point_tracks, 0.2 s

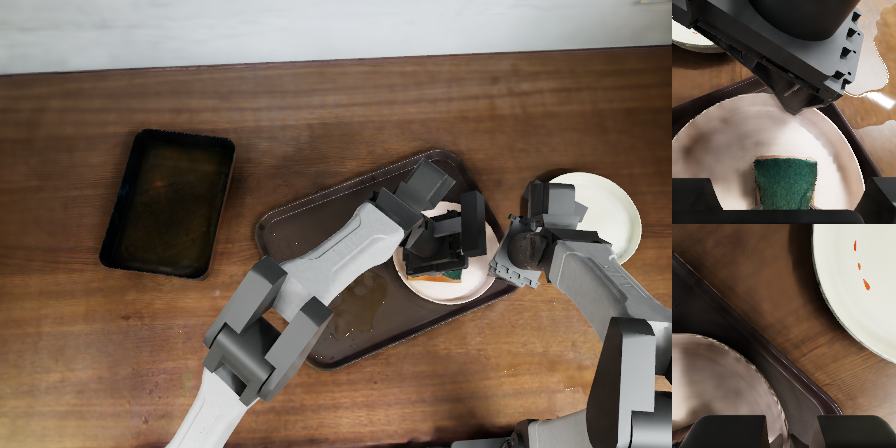R 267 85 941, -4 4 100, 88 47 2, 5. L 165 64 941, 63 35 69, -6 92 -40, 36. Camera 926, 1 -36 -93
0: (520.0, 277.8, 0.821)
1: (487.0, 270.7, 0.941)
2: (499.9, 277.5, 0.941)
10: (393.3, 238.6, 0.858)
11: (433.2, 277.4, 0.930)
12: (433.0, 246.5, 0.952)

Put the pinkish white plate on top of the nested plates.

0: (520.0, 277.8, 0.821)
1: (488.3, 271.3, 0.941)
2: (498.6, 276.8, 0.941)
10: (388.0, 242.1, 0.882)
11: (424.4, 271.2, 0.963)
12: (424.2, 260.5, 0.972)
